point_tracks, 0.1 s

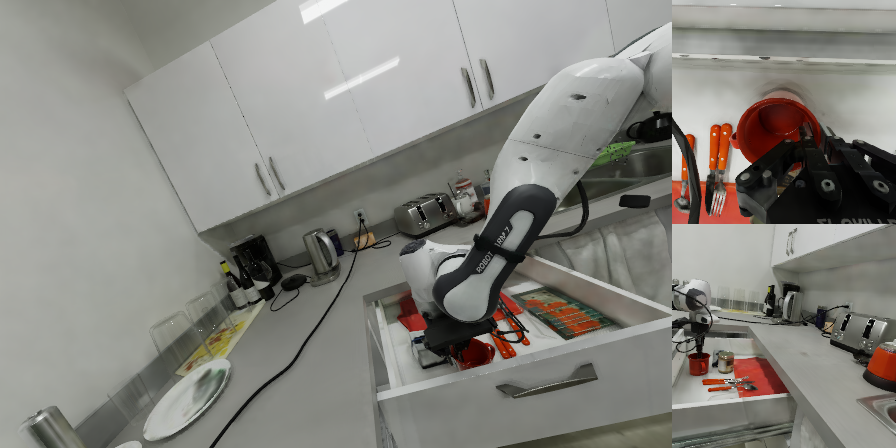R 318 361 549, 40 90 15, -91 39 12, 10. Camera 413, -38 -91 -14
0: (441.0, 322.2, 0.531)
1: (461.2, 358.1, 0.547)
2: (450.2, 361.6, 0.551)

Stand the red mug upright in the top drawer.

0: (437.3, 321.3, 0.540)
1: (455.1, 358.0, 0.555)
2: (447.7, 360.0, 0.558)
